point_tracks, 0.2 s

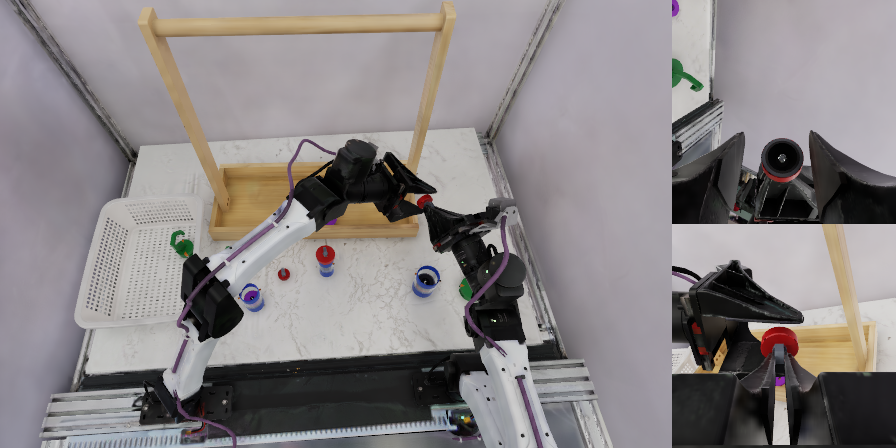R 192 -28 768, -34 -88 34, 85 -13 51, 7. L 176 -53 798, 86 -8 50, 33 -67 -66, 52. Camera 965, -1 -50 -87
0: (460.3, 265.1, 0.727)
1: (427.9, 210.6, 0.762)
2: (437.8, 209.1, 0.775)
10: (374.5, 201.2, 0.738)
11: (430.2, 185.3, 0.774)
12: (413.8, 210.3, 0.822)

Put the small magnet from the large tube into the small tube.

0: (460.3, 265.1, 0.727)
1: (429.3, 210.4, 0.763)
2: (436.6, 209.3, 0.774)
10: (373.8, 200.9, 0.734)
11: (430.2, 184.0, 0.768)
12: (414.1, 209.0, 0.817)
